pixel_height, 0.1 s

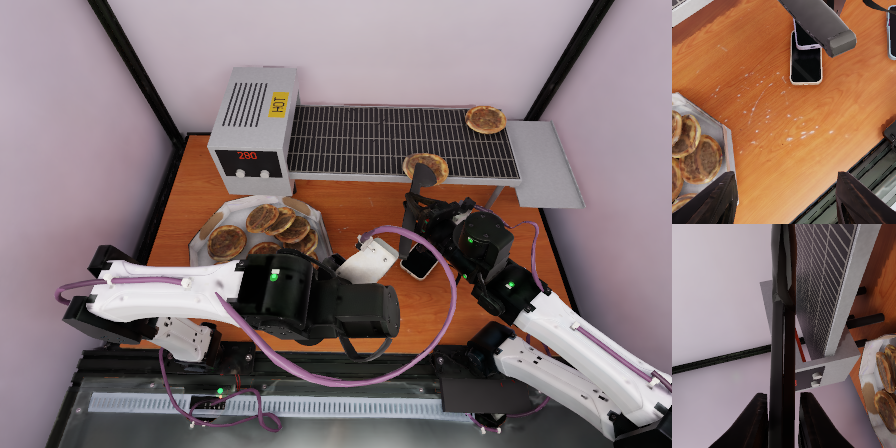R 139 567 399, -49 15 86, -8 97 -22, 14. L 34 542 220, 39 73 56, 75 10 -65, 49. Camera 851, -1 85 52, 100 2 0

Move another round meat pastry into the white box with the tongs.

R409212264515518496486 L377275308502482486499
